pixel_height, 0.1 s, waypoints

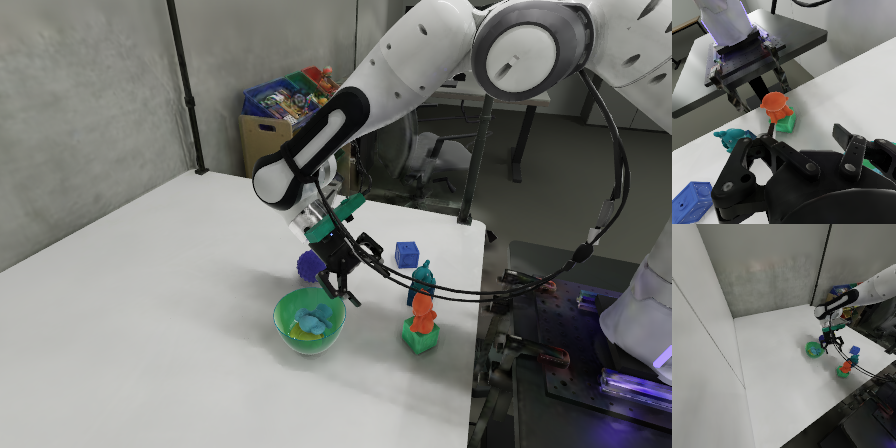R 79 510 550, 68 58 -45, -68 27 -68, 88. Camera 641, 0 53 85, 100 0 0

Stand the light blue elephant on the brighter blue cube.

R362285161534529510499
